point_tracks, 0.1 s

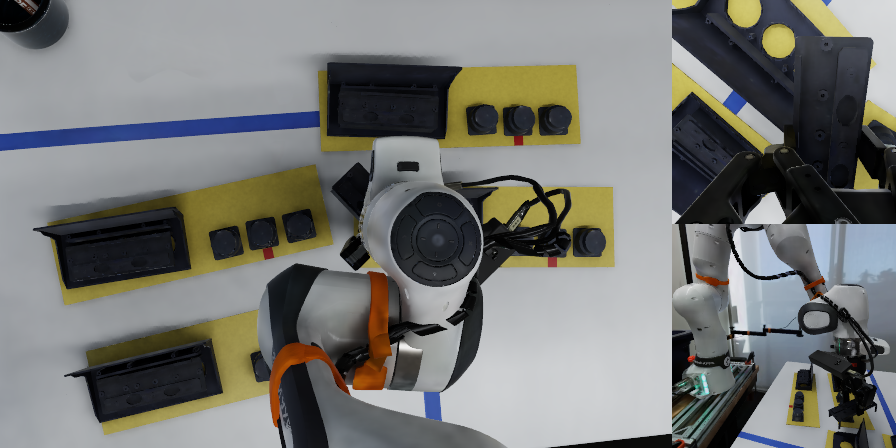R 60 -10 838, -4 -7 100, -72 69 3, 50. Camera 966, 6 -5 -100
0: (395.6, 222.8, 0.719)
1: (403.6, 196.8, 0.838)
2: (363.6, 235.0, 0.839)

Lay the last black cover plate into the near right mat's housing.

0: (436.5, 261.6, 0.700)
1: (421.5, 231.5, 0.817)
2: (411.4, 253.7, 0.820)
